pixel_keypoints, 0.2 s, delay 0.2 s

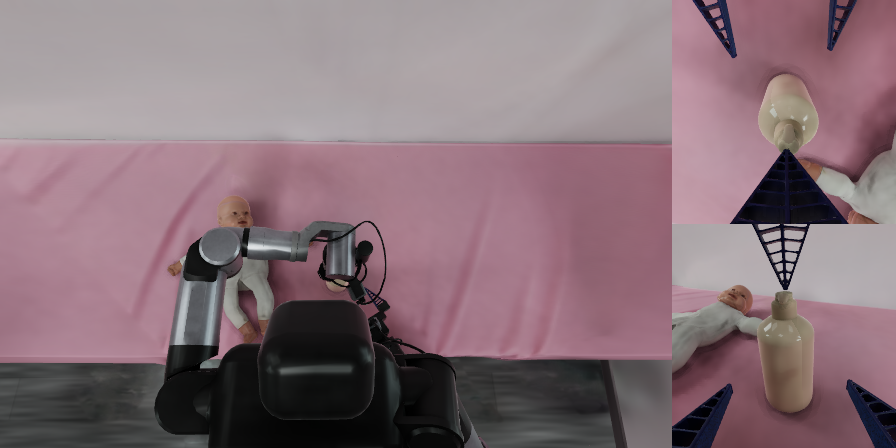R 51 236 1118, -53 -76 37, 85 -50 18, 102. L 6 140 1074, 0 33 94, -87 46 -16, 0. Camera 1236, 0 -34 -94

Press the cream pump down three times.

R537661500499628499533595501 L502554493497573492507565494
